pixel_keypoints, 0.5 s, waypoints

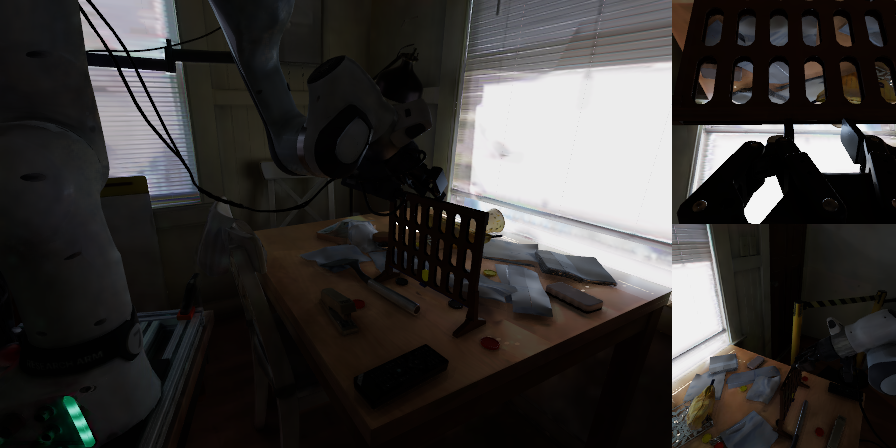R 199 -63 717, 63 49 61, -55 -27 79, 45. Camera 422, 0 -95 -31

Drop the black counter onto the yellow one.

R578375540619431534593424538
